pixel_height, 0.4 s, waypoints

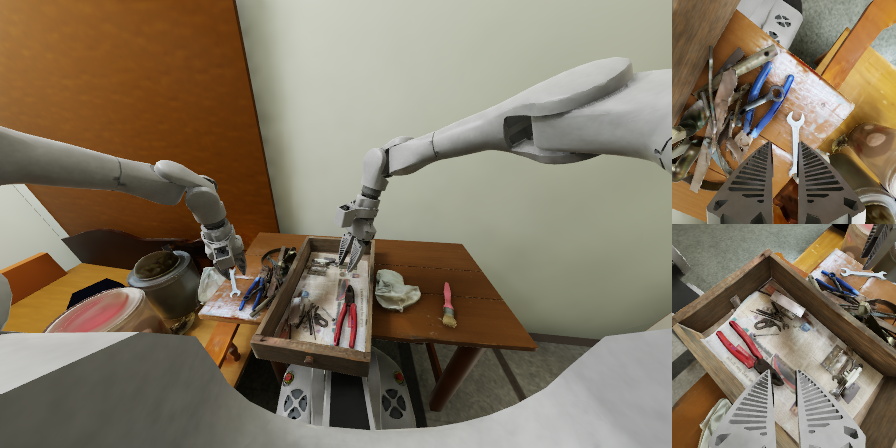R 27 447 485, -28 94 -18, -58 -2 81, 35. L -366 506 508, -10 98 18, -87 0 -49, 38. Base. Camera 582, -1 51 86, 100 1 0

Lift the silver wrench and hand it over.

R335264136496506503501 L233278048501496500499 B500500500
